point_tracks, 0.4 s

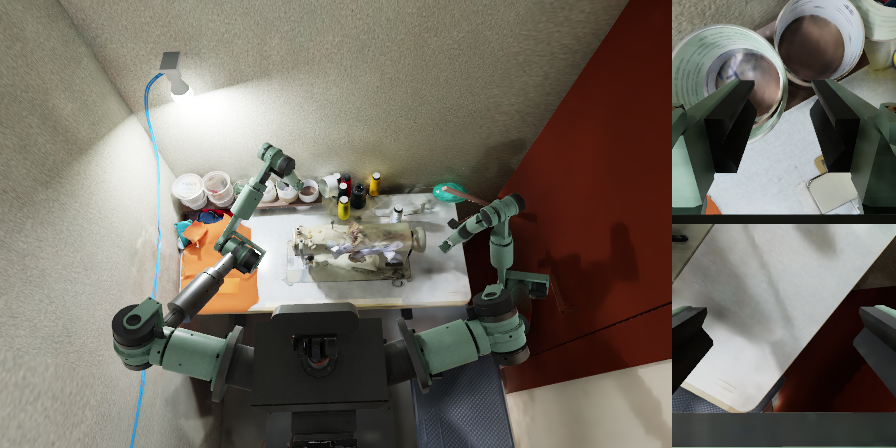R 410 51 1378, 0 22 98, 75 -64 14, 75. L -165 -147 1497, 14 21 97, 90 38 -21, 32. Camera 1428, -1 -48 -88
0: (463.8, 231.7, 1.261)
1: (443.1, 247.2, 1.372)
2: (462.4, 229.7, 1.385)
10: (284.3, 175.1, 1.381)
11: (298.7, 188.0, 1.492)
12: (286.8, 183.1, 1.503)

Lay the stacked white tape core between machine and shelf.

0: (463.8, 231.8, 1.261)
1: (443.1, 247.3, 1.372)
2: (462.4, 229.8, 1.385)
10: (286.7, 177.3, 1.408)
11: (301.0, 190.1, 1.518)
12: (288.7, 185.0, 1.530)
